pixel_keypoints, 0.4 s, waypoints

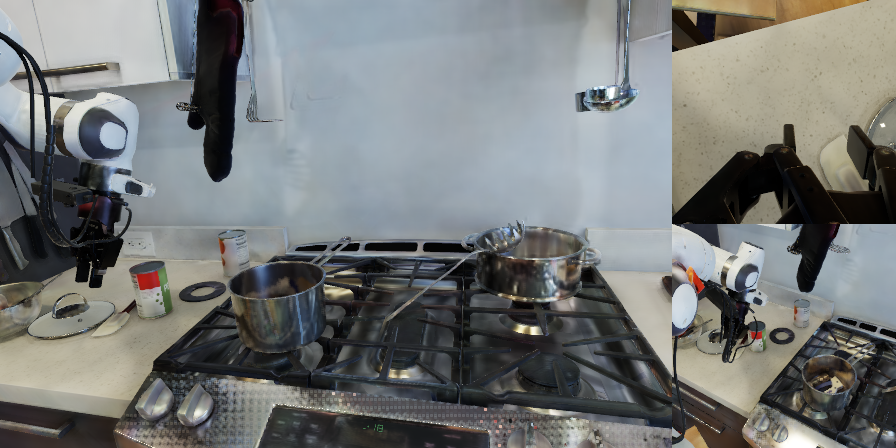R -470 105 872, -17 99 2, -83 -15 53, 44. Camera 441, -8 -96 -27

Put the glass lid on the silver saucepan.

R274491690268571680253562681
